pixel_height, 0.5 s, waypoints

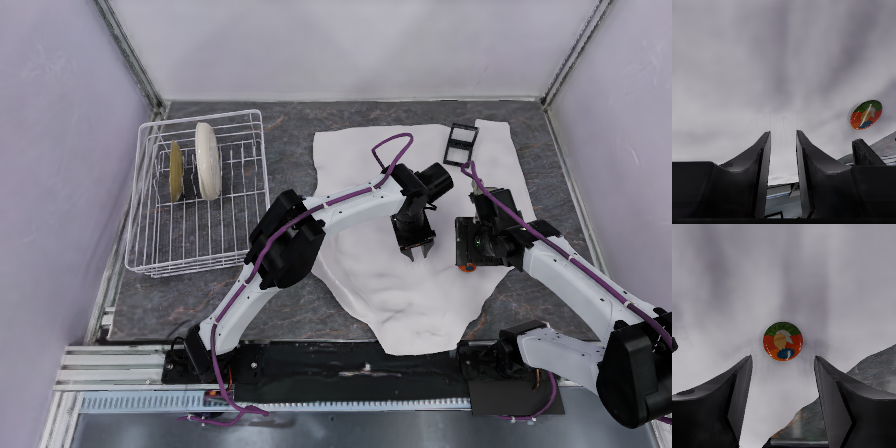R 297 833 380, 0 89 46, 100 -1 1, 58. L 178 845 397, 23 97 5, 95 -23 19, 20. Camera 890, -1 87 49, 100 1 0

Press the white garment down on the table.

R473257057500500500499 L417254045499500500501
